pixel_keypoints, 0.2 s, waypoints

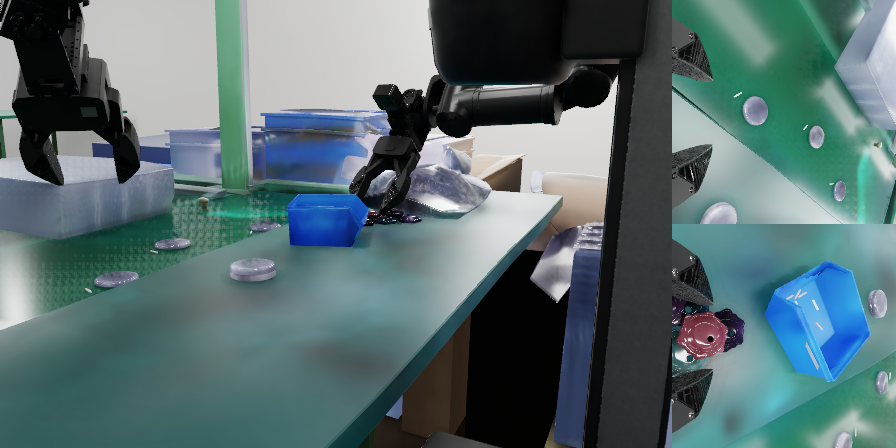R 63 -31 1196, -44 81 -39, -79 -13 60, 60. L -286 -53 715, -15 54 83, 98 -5 21, 60. Camera 257, 0 -98 -22

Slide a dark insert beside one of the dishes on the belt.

R557409500548483502518476499 L236326500295432501218435499
